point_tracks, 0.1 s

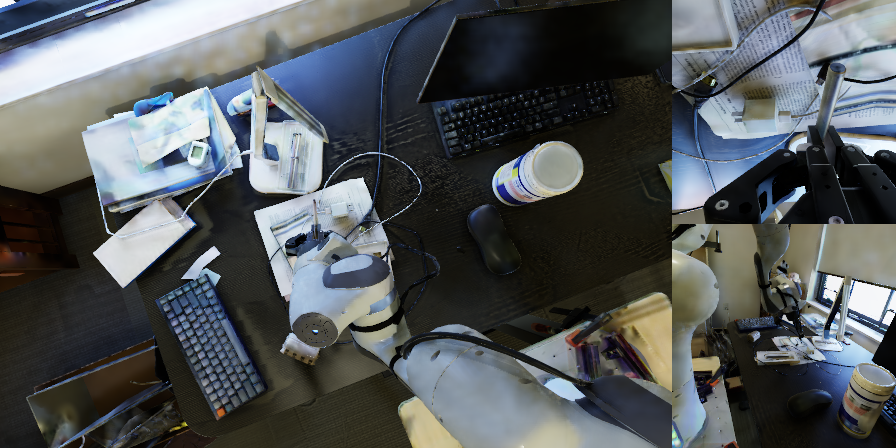R -44 15 968, -3 -43 90, -100 9 1, 10. Camera 1048, 0 -8 -100
0: (316.0, 257.3, 0.860)
1: (323.1, 230.0, 0.968)
2: (309.9, 231.1, 0.968)

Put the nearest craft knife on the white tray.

0: (357.4, 298.6, 0.839)
1: (355.7, 266.5, 0.948)
2: (346.5, 267.9, 0.948)
